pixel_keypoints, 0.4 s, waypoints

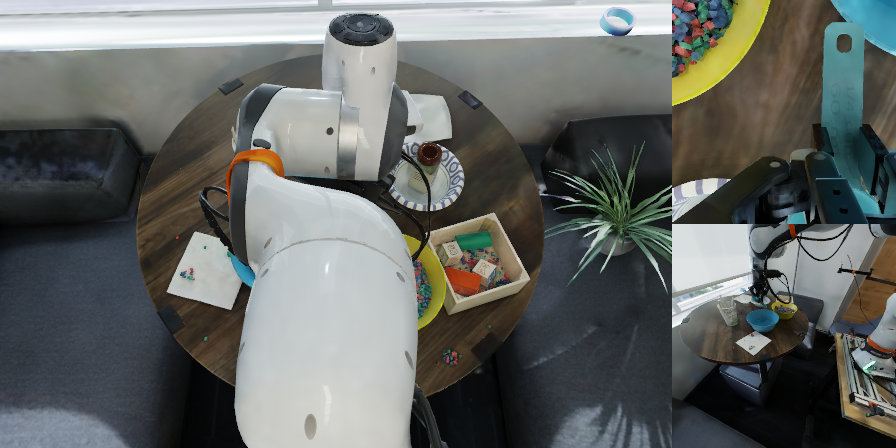R 28 -51 810, 0 46 89, -87 -43 23, 21. Camera 796, 0 -46 -89

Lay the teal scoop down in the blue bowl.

R466406451462501430452492425
